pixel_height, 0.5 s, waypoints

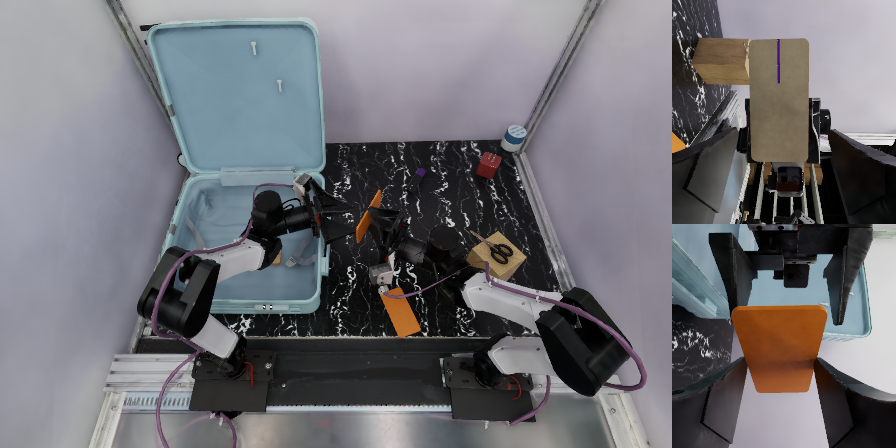R 55 720 480, -89 4 46, -2 -100 4, 62. L 2 715 487, 96 2 29, 1 -100 2, 87. Camera 958, -3 83 55, 100 4 0

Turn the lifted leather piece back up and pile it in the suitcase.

R372220243503501501459 L359223242500500500501
